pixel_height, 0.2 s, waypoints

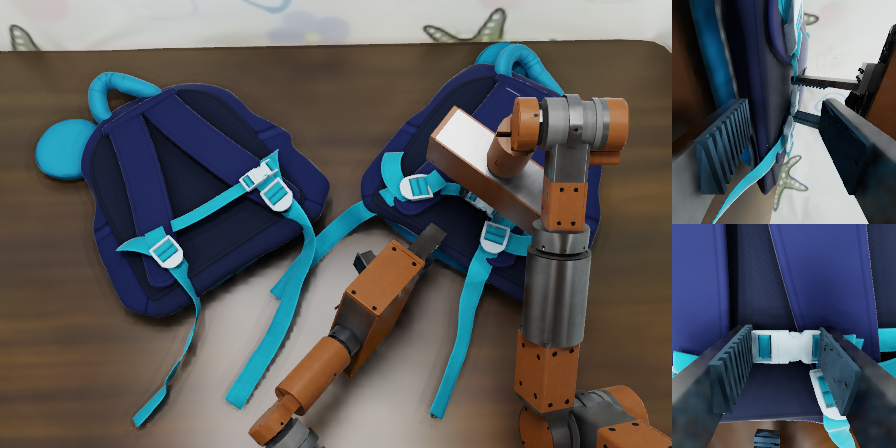R 183 885 388, 6 98 18, 78 6 -62, 42. L 109 881 321, 61 28 75, 17 -96 22, 44. Camera 957, 0 93 37, 100 0 0

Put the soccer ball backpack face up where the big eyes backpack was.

R487193088501500500492 L432244075501500499540
